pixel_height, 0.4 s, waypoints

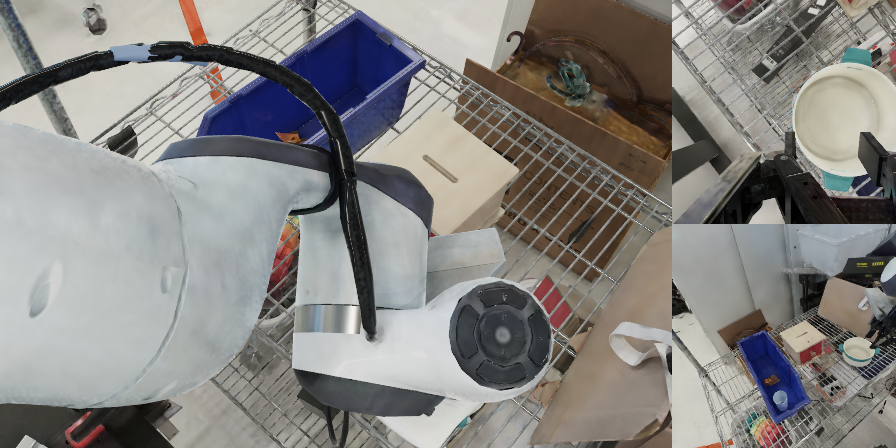R 100 767 297, -2 95 33, 99 -4 16, 48. Camera 903, 0 86 52, 100 0 0

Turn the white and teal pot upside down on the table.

R463429112510515505501
